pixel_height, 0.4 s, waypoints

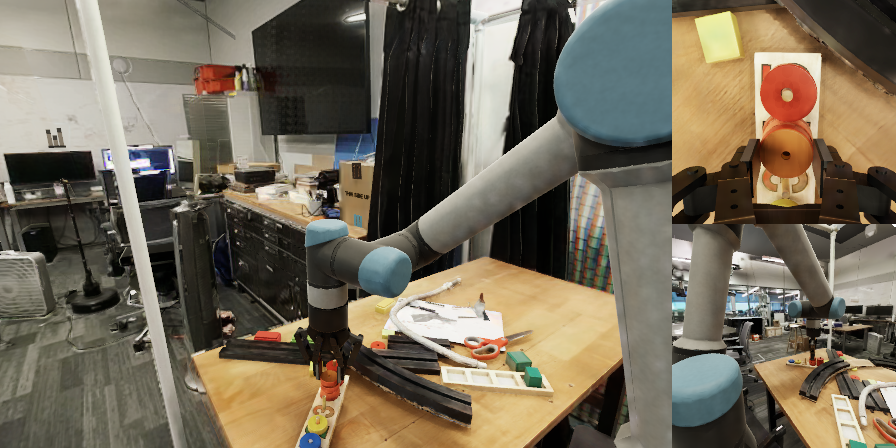R -22 454 594, -1 100 1, 97 1 -23, 33. Camera 524, -1 25 97, 100 2 0

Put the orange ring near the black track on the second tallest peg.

R329372067500500500467
